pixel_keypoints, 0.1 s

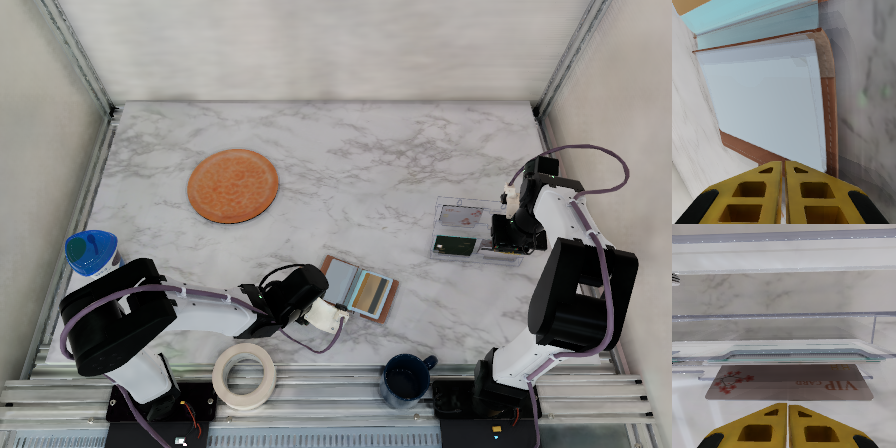R 354 52 991, -1 41 91, 99 11 -4, 0. L -39 134 996, 35 -12 93, -43 86 27, 0. Camera 944, 1 -51 -86

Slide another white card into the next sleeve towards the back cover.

R690509494663543494673545494 L458620510479607511484592510
